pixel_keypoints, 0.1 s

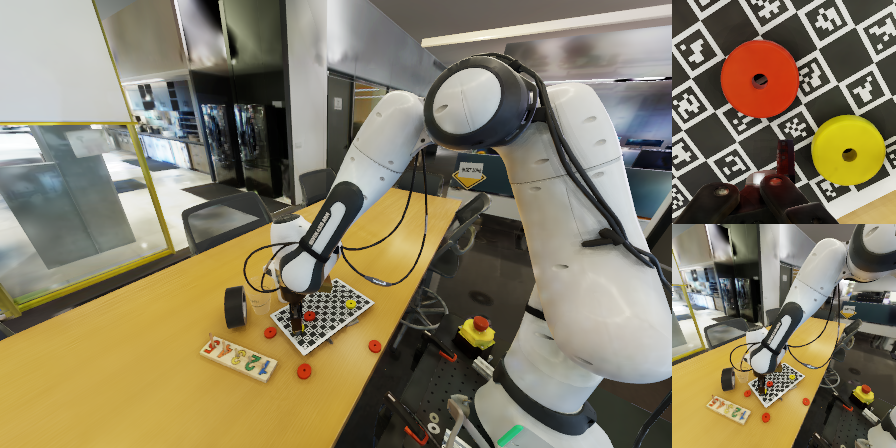R -115 304 692, 3 92 38, 18 37 -91, 54. Camera 609, 3 -90 -43

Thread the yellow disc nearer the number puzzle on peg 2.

R459606503462637509463669497
